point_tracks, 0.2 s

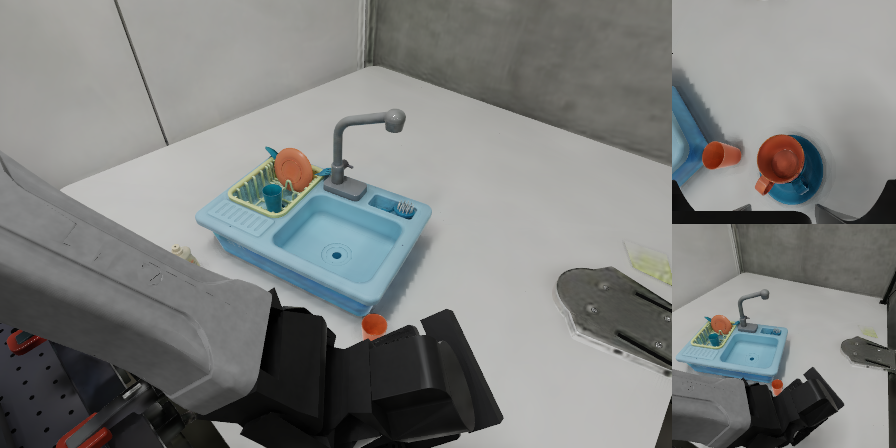R 50 209 441, 48 27 83, 31 84 -45, 56. Camera 568, 0 -73 -68
0: (327.1, 416.8, 0.341)
1: (367.1, 367.8, 0.458)
2: (390.1, 435.0, 0.424)

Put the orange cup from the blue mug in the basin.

0: (336.5, 423.7, 0.333)
1: (378.8, 374.7, 0.448)
2: (402.4, 444.0, 0.412)
